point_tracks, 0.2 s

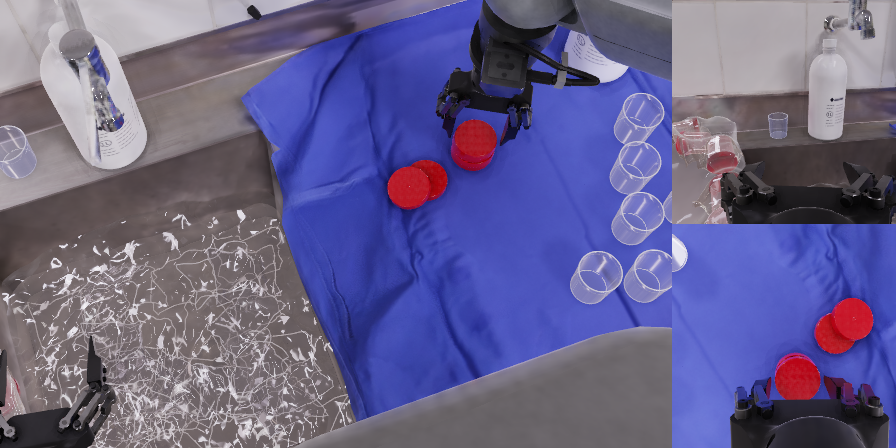R 171 -107 1067, 0 40 92, -99 -16 6, 63. L -297 128 905, -16 -76 63, 99 -16 6, 89. Camera 978, 0 -40 -92
0: (492.9, 82.0, 0.957)
1: (510.3, 141.1, 1.064)
2: (442.6, 130.8, 1.070)
10: (42.0, 456.5, 0.829)
11: (101.3, 339.7, 0.908)
12: (-5.3, 357.3, 0.902)

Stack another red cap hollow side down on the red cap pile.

0: (493.8, 75.6, 0.942)
1: (511.4, 136.5, 1.049)
2: (442.6, 125.9, 1.054)
